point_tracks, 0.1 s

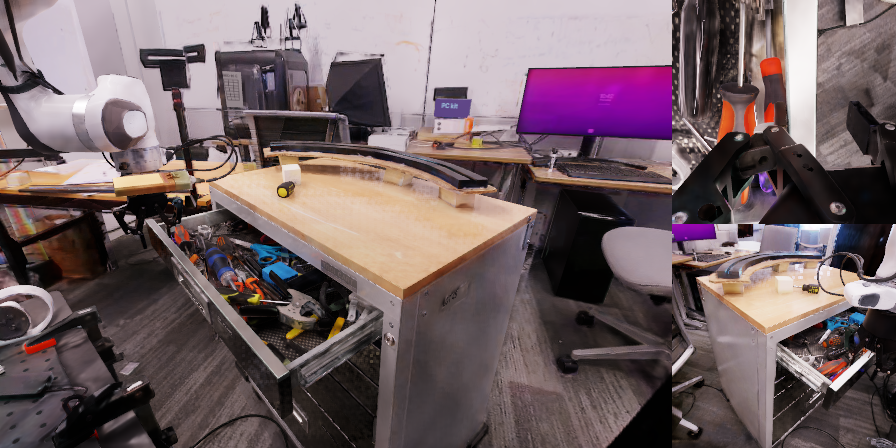R -412 39 762, -1 92 40, -80 24 -56, 45. Camera 263, 0 -91 -40
0: (145.2, 191.0, 0.714)
1: (172.0, 237.3, 0.780)
2: (140.9, 244.8, 0.744)

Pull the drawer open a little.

0: (124.7, 189.0, 0.687)
1: (154.8, 236.8, 0.753)
2: (122.2, 244.8, 0.718)
